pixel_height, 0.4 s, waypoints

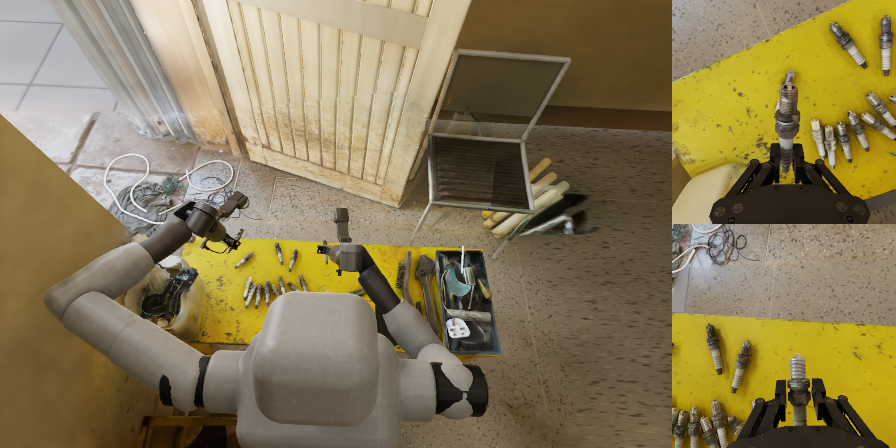R -8 1157 481, -25 85 46, 97 24 9, 23. L -309 1112 469, 6 99 14, 89 1 -45, 11. Camera 1284, 2 90 44, 100 -2 0

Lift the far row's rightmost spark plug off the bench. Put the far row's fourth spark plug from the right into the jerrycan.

R310244182504502540477 L186247293521460505489
